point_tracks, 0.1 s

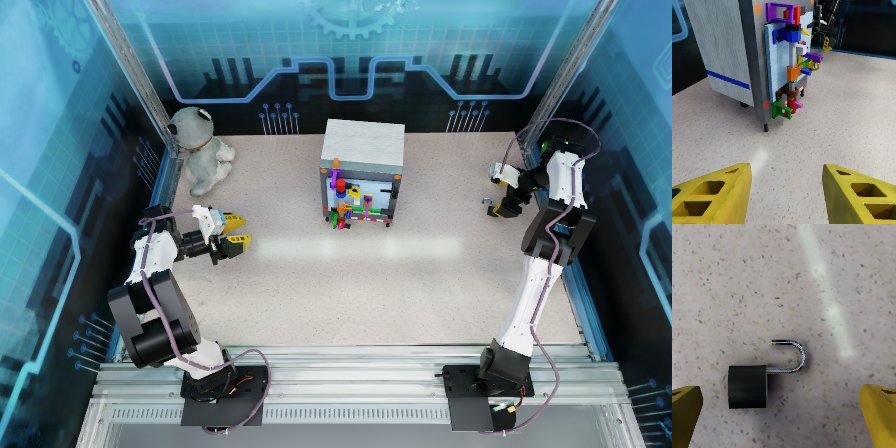R 470 -77 1126, -39 31 87, 31 -84 44, 87. L -215 16 918, 88 -26 39, 43 77 -47, 40. Camera 984, -1 -51 -86
0: (534.2, 180.6, 1.022)
1: (497.0, 212.9, 1.102)
2: (501.7, 182.5, 1.150)
10: (191.8, 245.0, 0.871)
11: (248.5, 240.7, 0.904)
12: (240.3, 220.9, 0.932)

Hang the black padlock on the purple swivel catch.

0: (533.2, 181.7, 1.020)
1: (496.2, 215.3, 1.095)
2: (500.4, 185.5, 1.148)
10: (191.8, 244.8, 0.871)
11: (248.5, 240.7, 0.904)
12: (240.4, 220.8, 0.932)
